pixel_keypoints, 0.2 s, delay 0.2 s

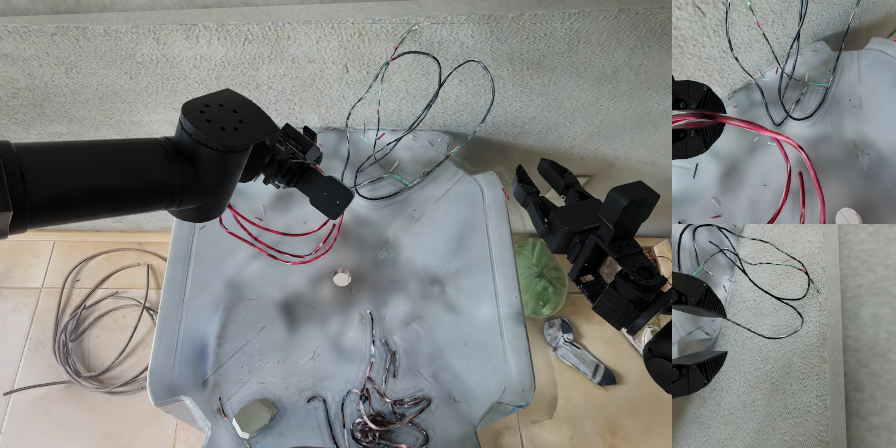R 310 -83 715, -26 -73 63, 96 -24 12, 35. L -45 -108 791, 22 -6 97, -60 78 18, 7. Camera 848, 1 -40 -91

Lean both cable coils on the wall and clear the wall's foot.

R739505500678428500711416500 L457397505469409505479399507
